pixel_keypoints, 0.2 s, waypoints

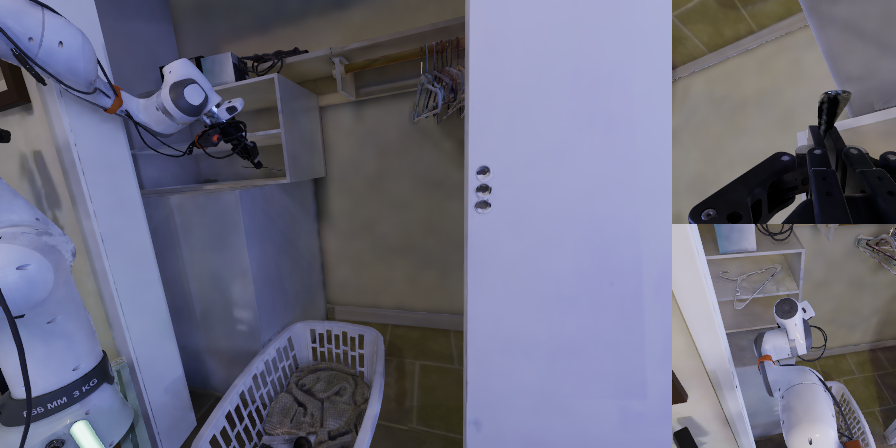R -268 -202 913, 45 64 62, -72 -13 68, 8. Camera 849, -10 -97 -21

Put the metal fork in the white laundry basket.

R396373453423421451420421445
